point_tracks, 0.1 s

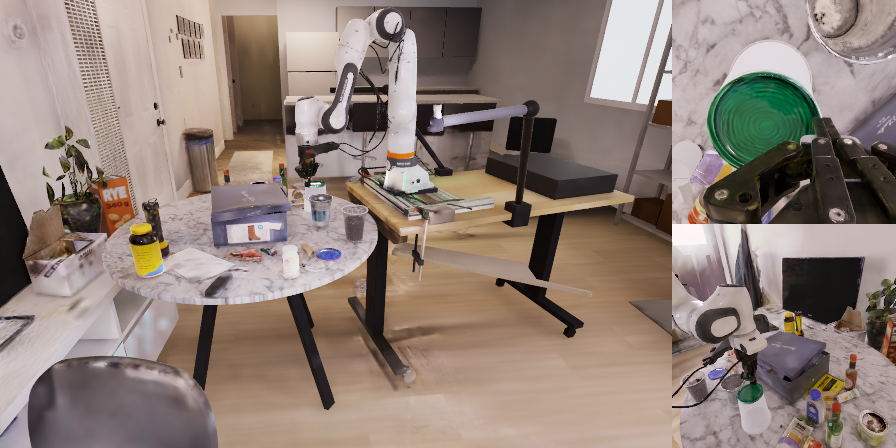R -117 -166 1646, 0 92 38, -61 30 -73, 3. Camera 635, 0 -92 -39
0: (307.0, 155.5, 1.600)
1: (309.6, 183.4, 1.655)
2: (306.0, 184.7, 1.638)

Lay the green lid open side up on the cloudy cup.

0: (307.3, 155.1, 1.600)
1: (309.8, 183.1, 1.655)
2: (306.4, 184.3, 1.639)
